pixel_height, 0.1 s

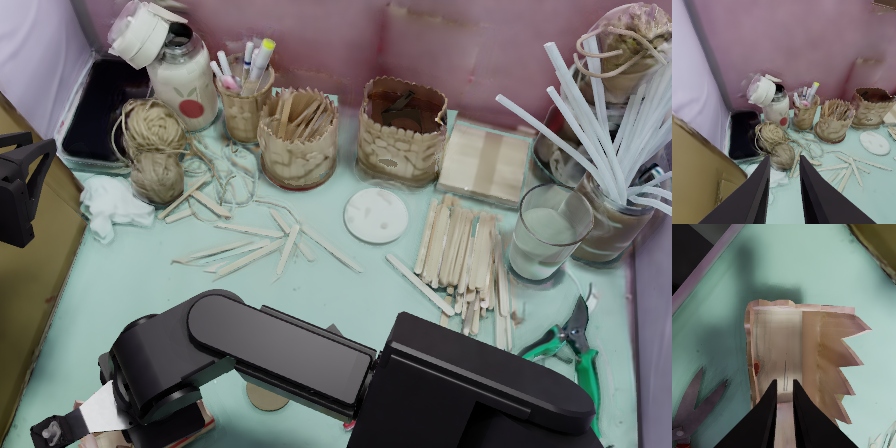R -196 739 192, -29 96 -1, -48 -14 87, 12. L -276 540 386, 32 35 88, 94 0 -34, 22. Camera 812, 0 87 49, 100 0 0

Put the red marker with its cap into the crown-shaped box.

R145401111495499513499 L034147272500500500502
